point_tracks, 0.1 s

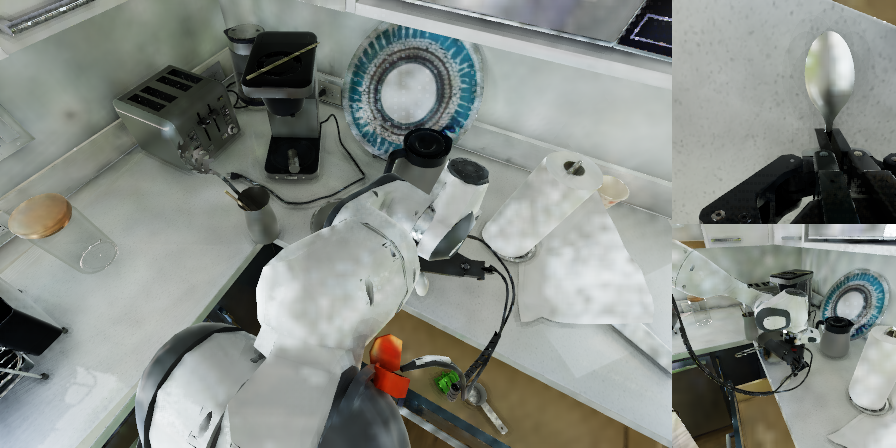R 220 104 789, 1 57 82, -99 -14 11, 7. Camera 763, 0 -56 -83
0: (434.6, 240.3, 0.690)
1: (428.2, 265.8, 0.788)
2: (417.5, 264.2, 0.791)

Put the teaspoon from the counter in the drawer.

0: (454.5, 253.3, 0.639)
1: (443.1, 278.0, 0.738)
2: (434.6, 277.1, 0.740)
